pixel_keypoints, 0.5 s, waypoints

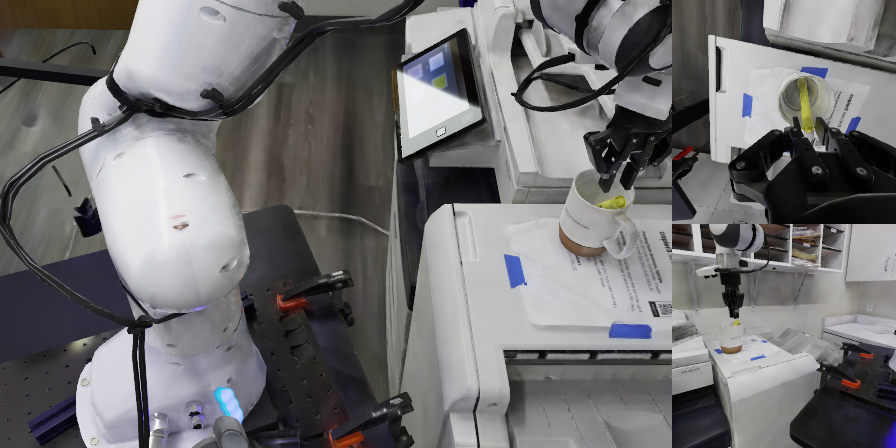R 394 -61 984, -2 68 73, 98 -12 13, 28. Camera 839, 0 -67 -74

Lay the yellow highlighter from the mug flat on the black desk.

R797374541757470538785464538
